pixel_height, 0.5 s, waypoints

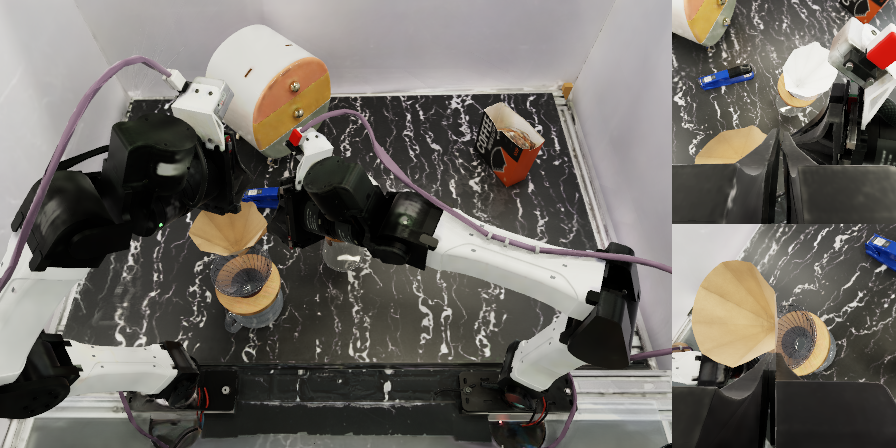R -118 649 398, -75 43 50, 66 45 60, 0. L -141 535 404, 41 46 79, 91 -15 -38, 0. Camera 952, -3 85 52, 100 4 0

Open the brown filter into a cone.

R274227295498500497500 L245176417
